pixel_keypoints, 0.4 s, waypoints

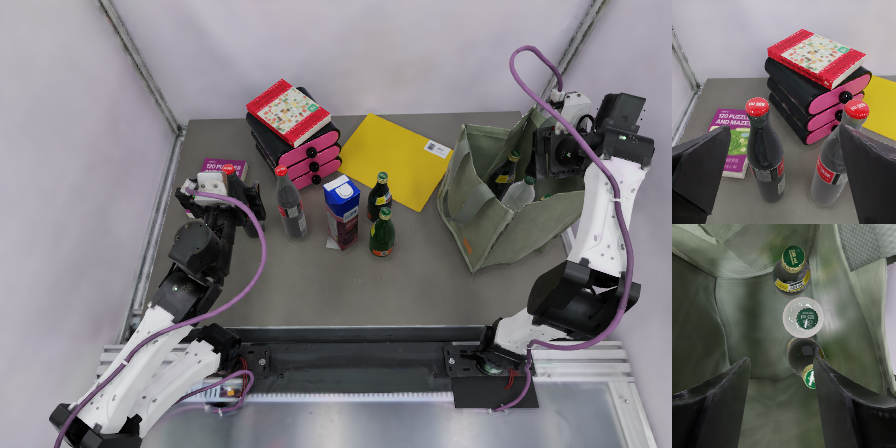R 445 -125 846, -8 -21 97, 99 -16 5, 52. L -207 -78 781, 0 -90 44, 100 -1 -3, 85. Camera 959, -4 -49 -87

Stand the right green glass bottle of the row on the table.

R751437551696433545730426545 L390524500424441500369442500
